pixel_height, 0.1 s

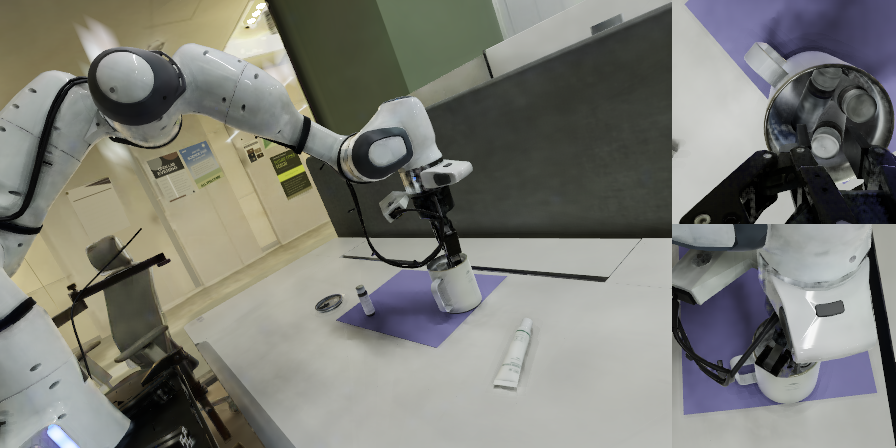R 135 315 728, -1 100 0, 6 0 100, 32. Camera 407, -8 19 98, 92 39 0

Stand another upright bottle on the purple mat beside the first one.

R457264088500499500495
